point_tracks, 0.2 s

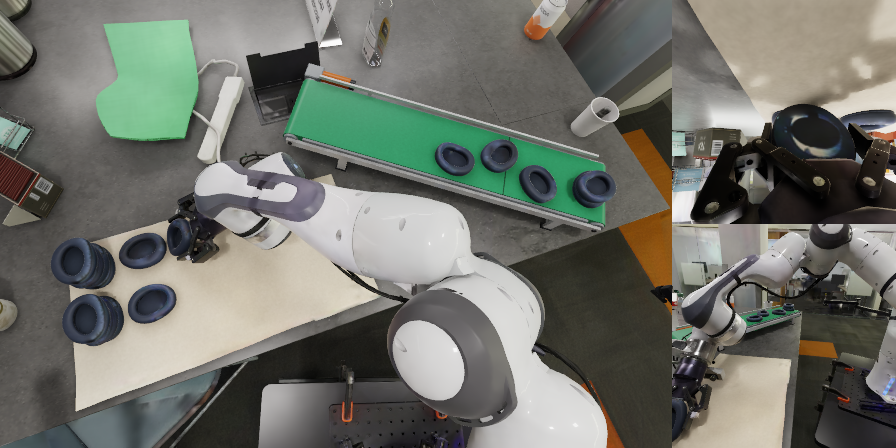R -361 37 778, -82 42 38, 34 90 -27, 88. Camera 818, 9 -32 -94
0: (212.2, 217.8, 0.732)
1: (170.9, 219.1, 0.793)
2: (181.0, 262.9, 0.763)

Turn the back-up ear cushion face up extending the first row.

0: (213.3, 217.1, 0.729)
1: (172.1, 218.3, 0.791)
2: (182.1, 262.4, 0.761)
